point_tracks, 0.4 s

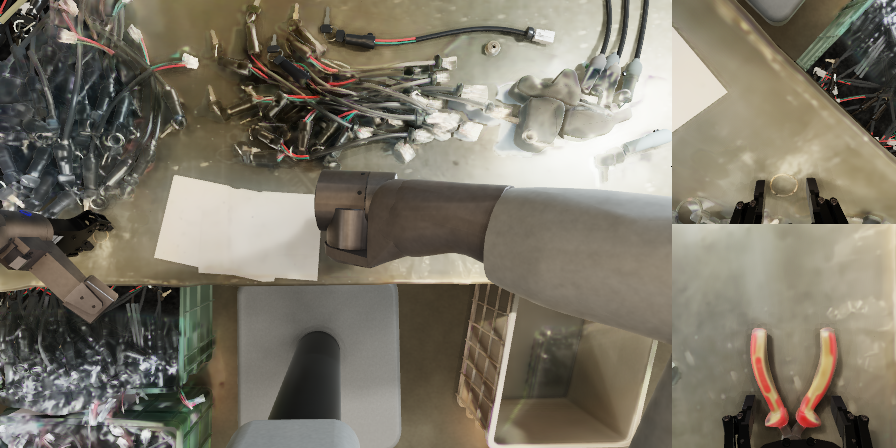R 70 -3 687, 18 6 98, -12 99 -4, 70. L -408 20 690, 1 4 100, -72 70 -2, 38. Camera 699, -1 -4 -100
0: (370.4, 216.3, 0.569)
1: (380.6, 195.7, 0.688)
2: (374.3, 248.7, 0.685)
10: (44.5, 234.7, 0.571)
11: (83.1, 247.8, 0.690)
12: (108.1, 223.8, 0.691)

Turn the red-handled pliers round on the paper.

0: (375.0, 214.4, 0.565)
1: (385.7, 194.9, 0.685)
2: (376.8, 247.7, 0.681)
10: (44.6, 234.8, 0.571)
11: (83.5, 247.4, 0.690)
12: (108.0, 224.0, 0.691)
